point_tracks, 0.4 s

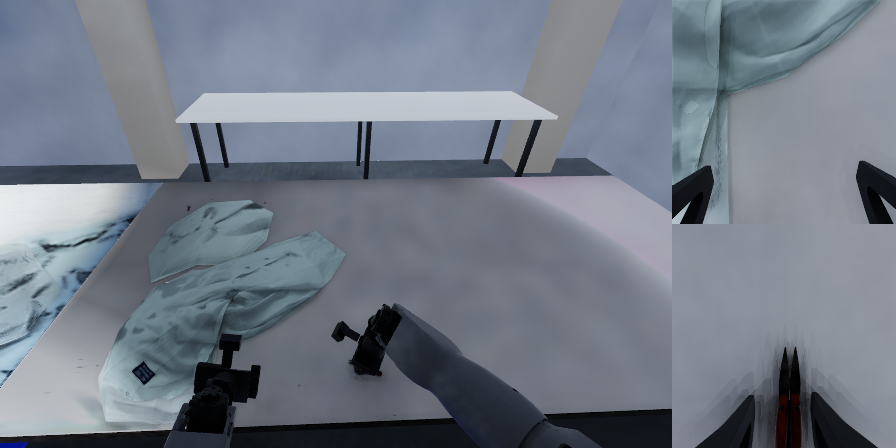R 65 372 876, -28 71 65, 39 -53 75, 35. L -245 347 791, -10 6 99, 99 12 9, 89. Base. Camera 828, 0 -81 -58
0: (376.7, 343.0, 0.798)
1: (357.1, 373.9, 0.855)
2: (364.0, 356.3, 0.896)
10: (220.7, 391.8, 0.672)
11: (256.4, 371.4, 0.796)
12: (209.8, 367.6, 0.786)
base: (0.000, 0.000, 0.000)

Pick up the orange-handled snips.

0: (377.4, 343.0, 0.800)
1: (357.7, 374.0, 0.856)
2: (364.7, 356.3, 0.898)
